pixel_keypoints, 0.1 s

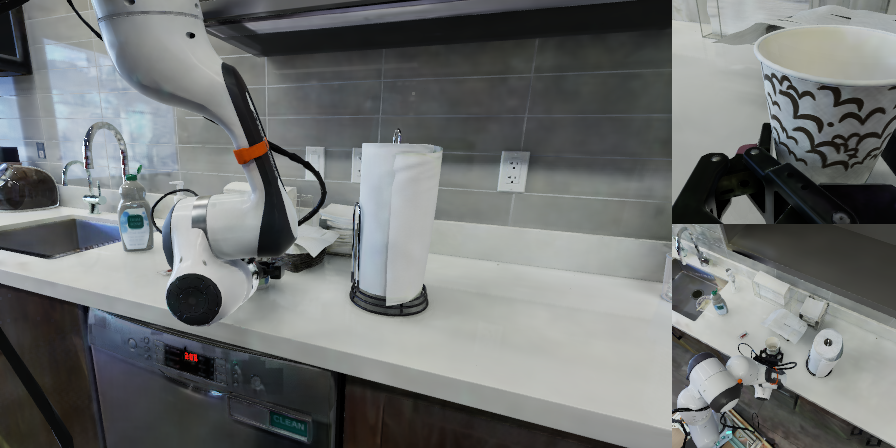R -182 94 752, -2 0 100, 100 3 2, 78. Camera 312, 3 -97 -22

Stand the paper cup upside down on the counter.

R406567487398548489442550489
